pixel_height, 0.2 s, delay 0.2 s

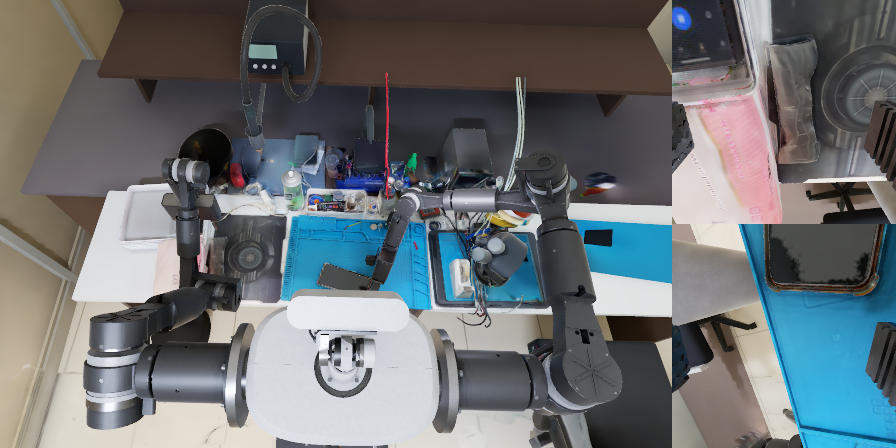R 152 1181 446, -18 90 -39, 30 42 85, 80. L -392 1117 598, 2 100 -2, 100 -2 -3, 80. Camera 1270, 2 88 48, 100 -2 0

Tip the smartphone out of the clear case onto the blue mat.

R378280085500500500500 L202225152500500500500
